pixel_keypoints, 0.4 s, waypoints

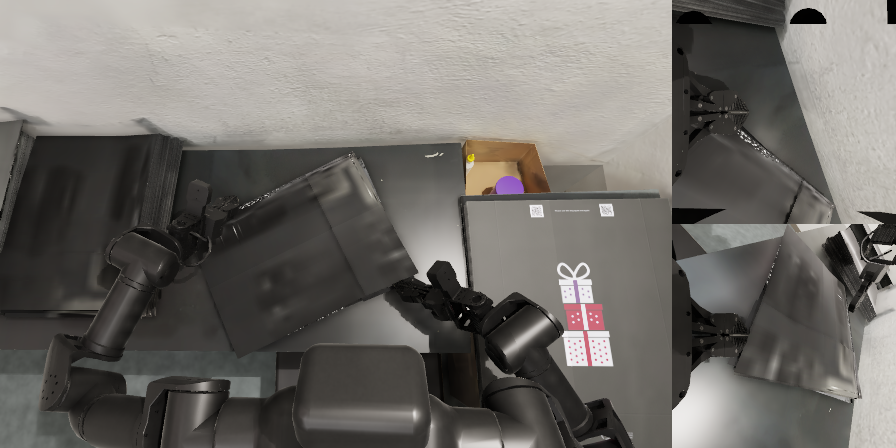R 163 161 1045, -57 -6 82, 65 -64 40, 0. L -283 -61 1124, 20 -38 90, 93 36 -6, 0. Camera 1083, -6 -26 -96

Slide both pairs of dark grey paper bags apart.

R611591502573579507579571506 L375524492401503494395497494
